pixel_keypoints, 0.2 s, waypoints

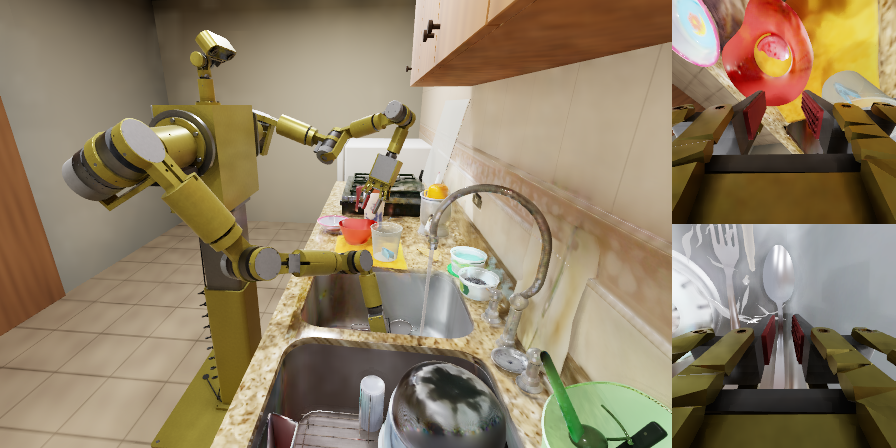R 156 440 911, 23 97 0, -15 4 -99, 18. L 127 -61 1237, -37 91 19, 77 41 -48, 41. Camera 763, 0 -94 -34

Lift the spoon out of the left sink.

R546673499555731496556740505 L546432501541482499526470503
